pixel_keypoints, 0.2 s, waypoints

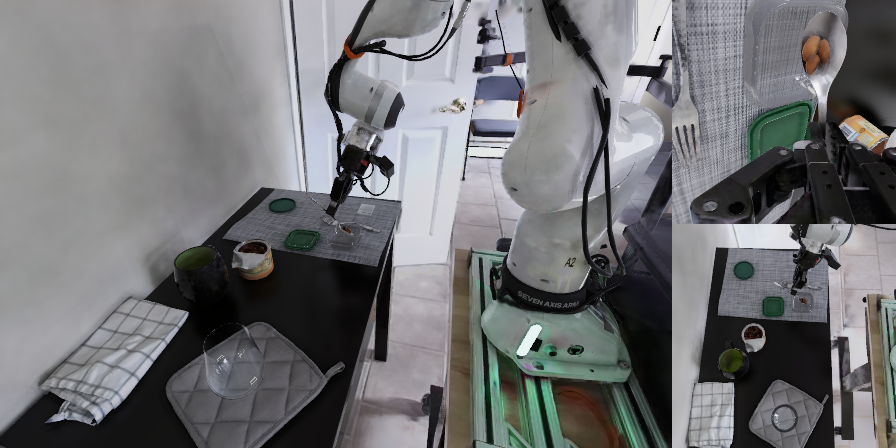R -11 -34 907, -42 91 6, -19 -2 -98, 6. Camera 541, -4 -85 -53

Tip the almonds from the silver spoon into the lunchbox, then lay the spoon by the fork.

R514424536491482507491480516
